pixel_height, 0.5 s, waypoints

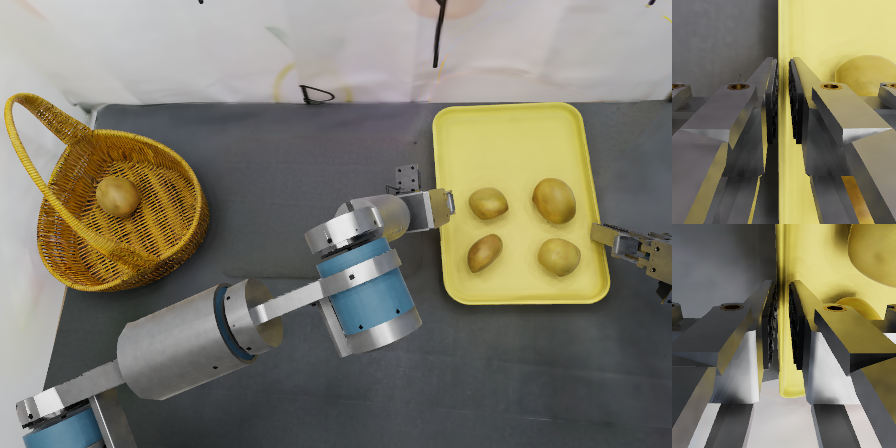R 297 709 211, -21 85 49, -97 -24 0, 8. L 78 710 262, 31 87 38, 94 -34 1, 7. Camera 768, -9 95 31, 100 9 0

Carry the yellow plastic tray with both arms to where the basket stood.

R620241049500510500492 L456198049500510500493
